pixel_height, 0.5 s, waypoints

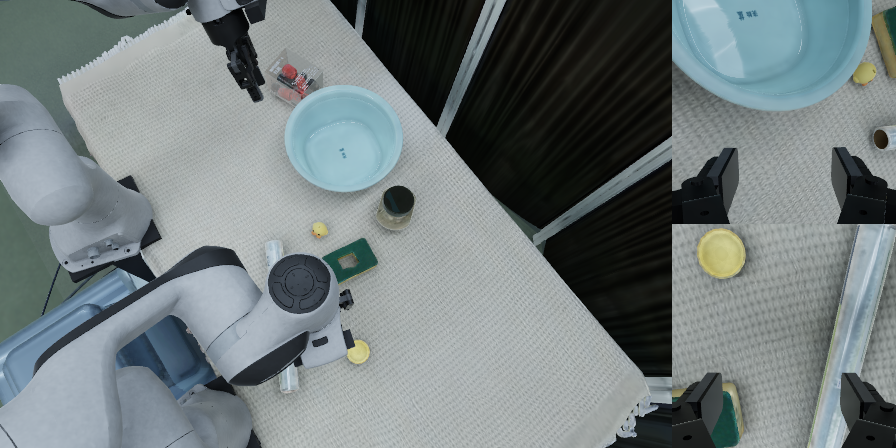R -34 856 93, 1 100 0, -95 1 -32, 62. L -150 818 532, 31 86 -41, 5 -44 -90, 50. Camera 1039, 1 96 29, 100 -1 0

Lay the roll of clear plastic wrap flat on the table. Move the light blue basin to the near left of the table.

R287310109500513501499 L269092173469438499499
